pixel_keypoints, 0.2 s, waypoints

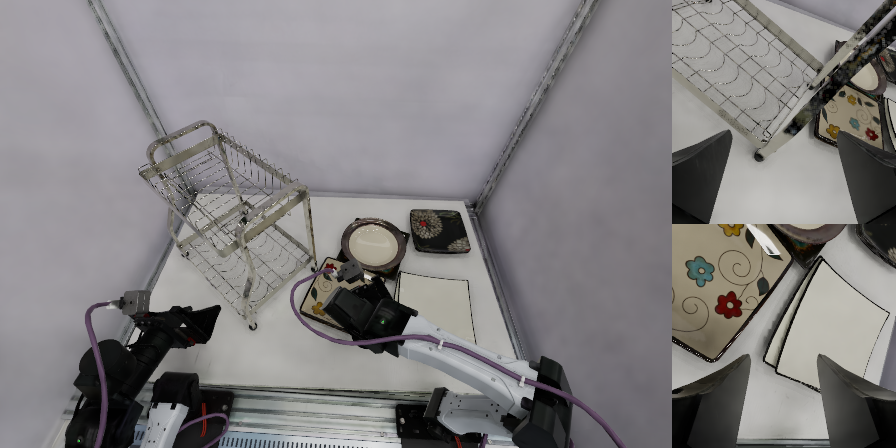R 102 199 739, 14 -19 97, 84 -50 -22, 55. L -308 191 662, 25 -63 73, 89 -15 -43, 90. Camera 874, 1 -64 -77

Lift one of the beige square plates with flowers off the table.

R508669534511636526525613520
